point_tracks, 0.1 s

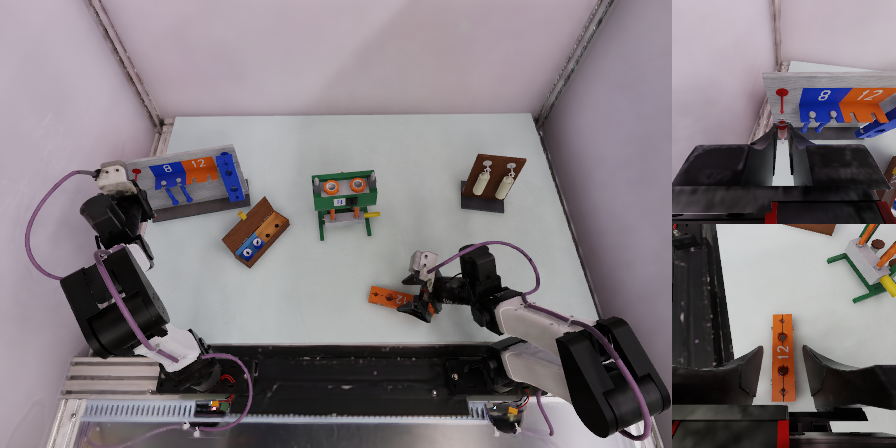R 154 159 960, -87 2 49, 25 -84 49, 62. L -459 -71 987, -19 -72 67, 98 -18 9, 14. Camera 960, -1 -51 -86
0: (457.5, 297.8, 0.901)
1: (400.6, 311.5, 0.940)
2: (407.1, 278.2, 0.980)
10: (131.9, 231.1, 0.907)
11: (145.8, 192.2, 0.989)
12: (131.0, 194.6, 0.986)

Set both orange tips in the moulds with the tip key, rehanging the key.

0: (457.5, 297.7, 0.901)
1: (400.6, 311.5, 0.940)
2: (407.1, 278.1, 0.980)
10: (131.5, 229.3, 0.910)
11: (142.7, 191.3, 0.991)
12: (133.9, 192.7, 0.989)
